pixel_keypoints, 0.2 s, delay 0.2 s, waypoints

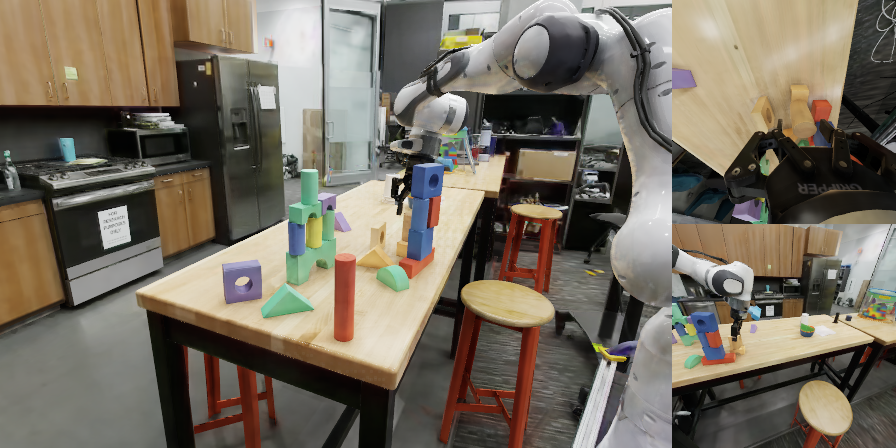R 206 -24 1058, -17 98 9, 80 19 -57, 66. Camera 399, 1 -95 -30

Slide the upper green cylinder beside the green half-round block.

R571382479551445477576451481
